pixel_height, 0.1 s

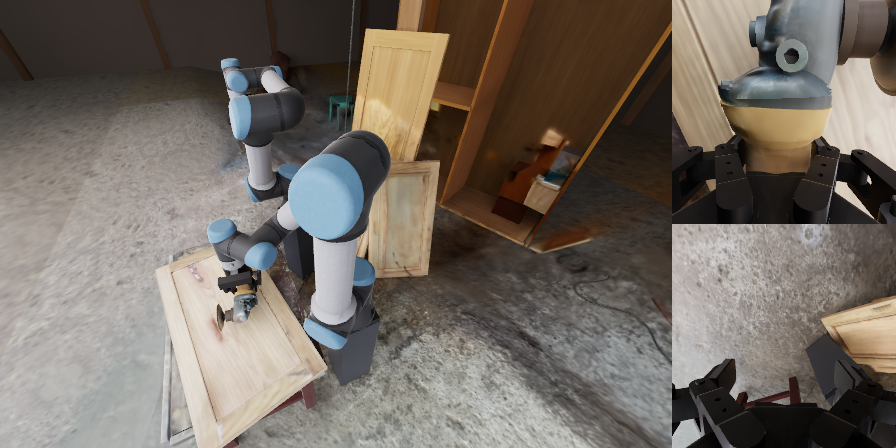R -440 520 1280, 0 100 1, 100 0 9, 85. L -312 782 539, 1 100 -1, -96 1 -28, 48. Camera 842, 0 66 75, 100 0 0

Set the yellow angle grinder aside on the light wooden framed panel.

L244289086500500501460
